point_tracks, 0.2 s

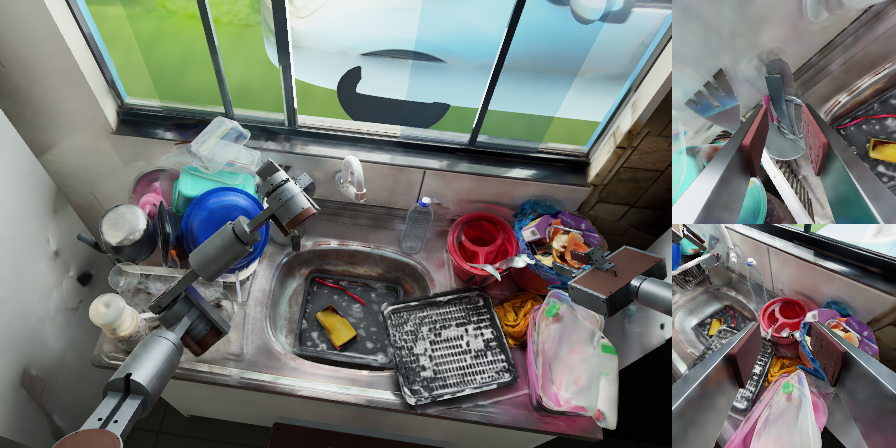R 470 77 1090, -41 -23 88, 85 -45 27, 41. L -97 -71 1325, 8 2 100, 70 71 -7, 27. Camera 1299, 0 -51 -86
0: (619.1, 280.9, 0.984)
1: (556.3, 268.9, 1.081)
2: (578.4, 254.7, 1.098)
10: (288.8, 191.5, 1.205)
11: (303.3, 202.1, 1.323)
12: (290.2, 188.6, 1.326)

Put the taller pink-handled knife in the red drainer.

0: (619.1, 280.8, 0.984)
1: (556.3, 269.0, 1.081)
2: (578.6, 254.6, 1.098)
10: (284.8, 184.2, 1.228)
11: (296.0, 197.4, 1.347)
12: (282.9, 184.8, 1.349)
